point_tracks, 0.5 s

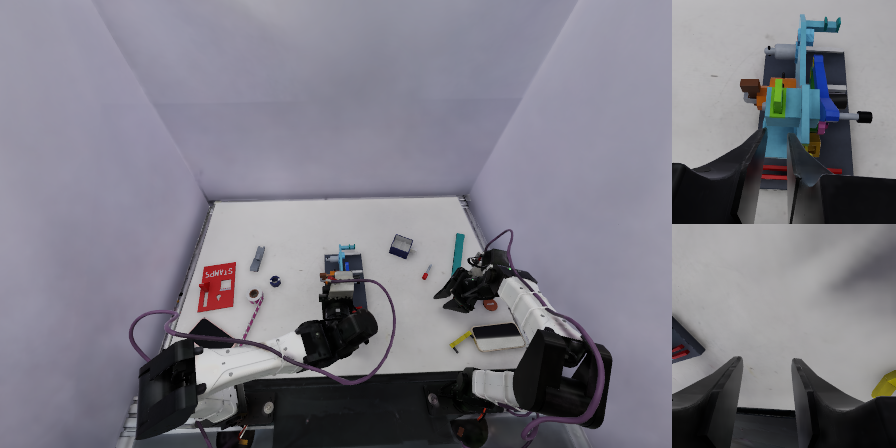R 331 235 820, -31 31 90, 71 71 -1, 37. L 0 184 732, -4 -59 81, 100 -3 3, 18. Camera 878, 0 -62 -79
0: (472.5, 297.3, 0.712)
1: (436.2, 293.2, 0.820)
2: (449.3, 306.3, 0.820)
10: (338.1, 330.0, 0.635)
11: (342.8, 290.3, 0.733)
12: (329.1, 290.8, 0.732)

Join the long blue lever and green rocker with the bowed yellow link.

0: (491.9, 315.3, 0.691)
1: (458.9, 325.8, 0.787)
2: (473.6, 343.3, 0.757)
10: (338.1, 330.0, 0.635)
11: (342.9, 290.2, 0.733)
12: (329.1, 290.8, 0.731)
